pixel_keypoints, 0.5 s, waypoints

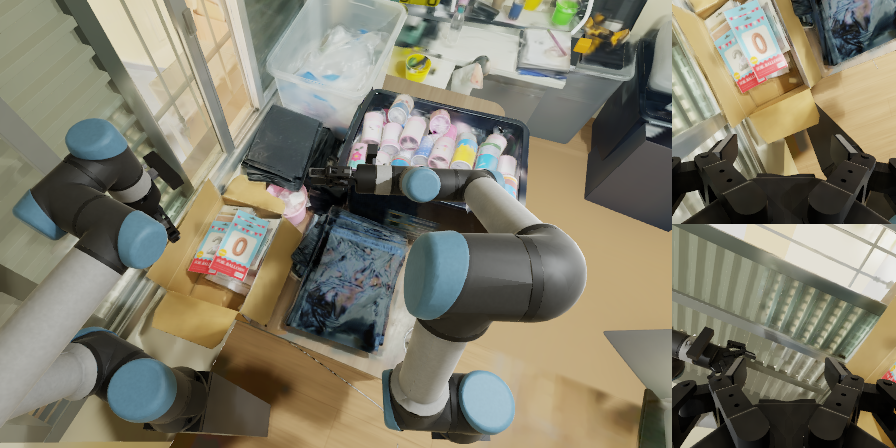R -56 -121 973, -100 -5 2, 1 12 99, 73. L -388 5 852, -2 49 87, 73 60 -32, 85. Camera 1362, 0 -50 -87

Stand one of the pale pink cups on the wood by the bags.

R590414530541431595555429581 L305459500
